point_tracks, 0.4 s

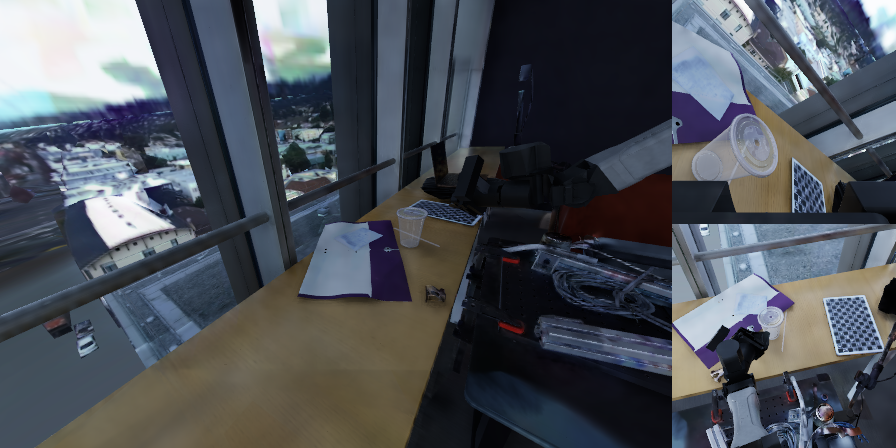R 331 -63 618, -46 -11 88, 34 -94 7, 25. Camera 412, -7 -91 -41
0: (503.9, 201.9, 0.512)
1: (452.7, 208.8, 0.617)
2: (457.6, 193.5, 0.620)

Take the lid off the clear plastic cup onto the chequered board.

0: (468.1, 229.1, 0.587)
1: (440.7, 221.9, 0.706)
2: (442.8, 208.2, 0.690)
